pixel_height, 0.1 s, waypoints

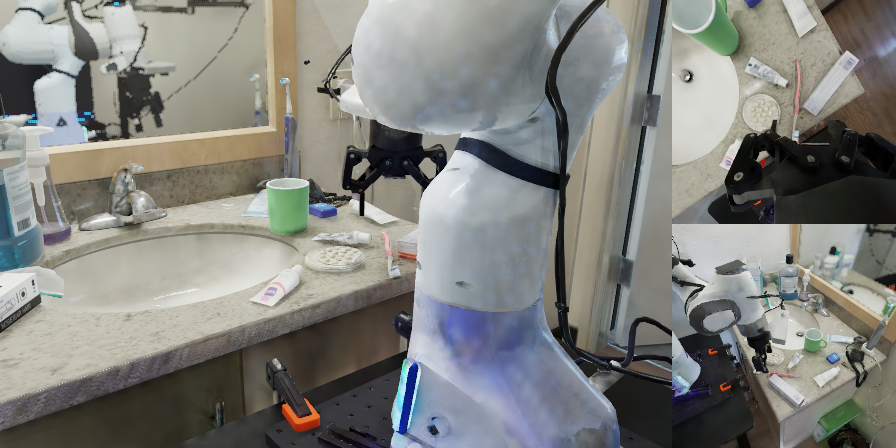R 84 247 829, 0 98 20, 100 -1 3, 88. Camera 327, 0 30 95, 100 0 0

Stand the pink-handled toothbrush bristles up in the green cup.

R392215078500500501460
